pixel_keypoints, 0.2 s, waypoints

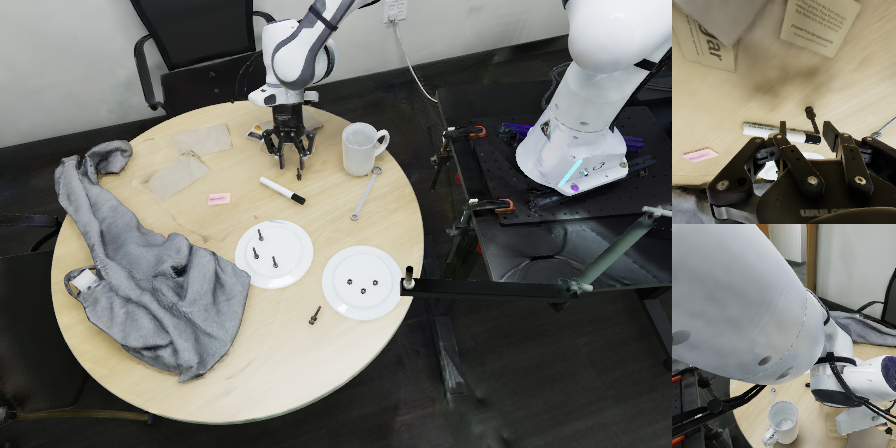R -115 -154 1137, 4 87 49, 98 7 -19, 50. Camera 925, 0 -53 -85

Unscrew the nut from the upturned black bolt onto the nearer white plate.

R458352474451410496473416495
